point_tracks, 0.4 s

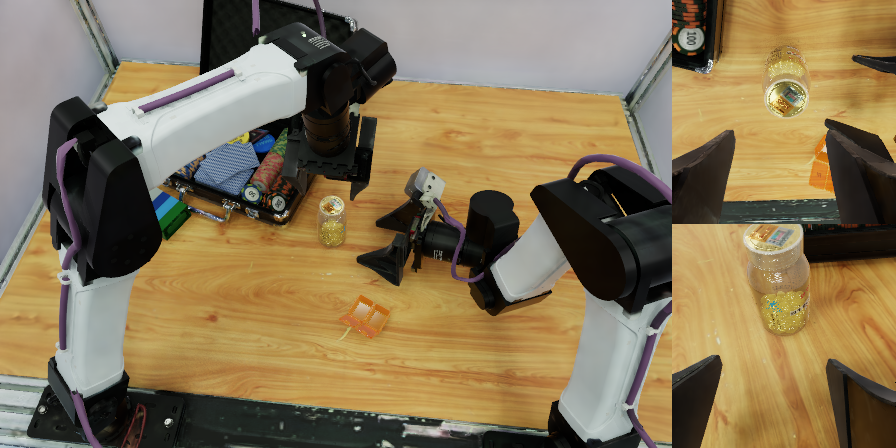R 62 24 787, -91 -23 34, 39 -71 58, 77. L -11 -57 720, 4 27 96, 99 12 -7, 69. Camera 719, 0 -55 -84
0: (446.8, 257.6, 0.747)
1: (363.3, 261.5, 0.759)
2: (384.0, 218.1, 0.816)
10: (323.6, 152.8, 0.604)
11: (358.0, 189.3, 0.717)
12: (299.2, 182.8, 0.723)

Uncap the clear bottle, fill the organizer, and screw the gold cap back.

0: (443.4, 248.5, 0.747)
1: (359.8, 253.5, 0.755)
2: (379.2, 206.8, 0.806)
10: (323.1, 154.3, 0.607)
11: (356.4, 190.8, 0.720)
12: (298.1, 184.4, 0.725)
